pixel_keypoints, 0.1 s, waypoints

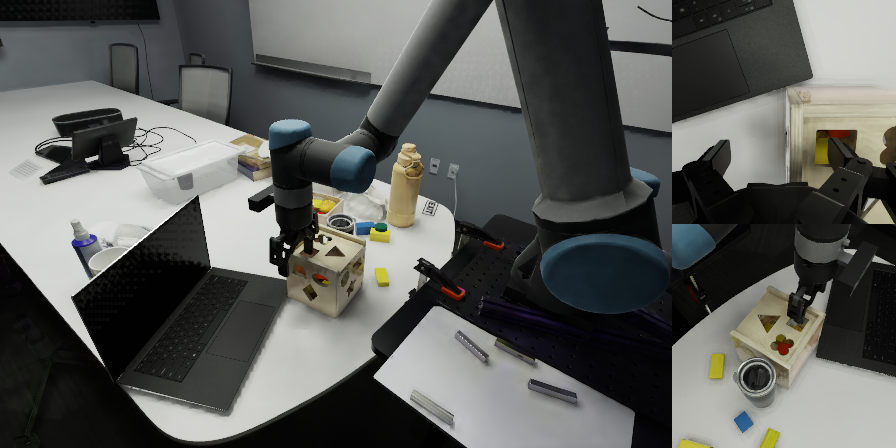R -86 83 753, -2 85 53, 50 -45 74, 85. Camera 613, 2 -84 -54

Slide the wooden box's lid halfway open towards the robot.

R464494498451583500479545499
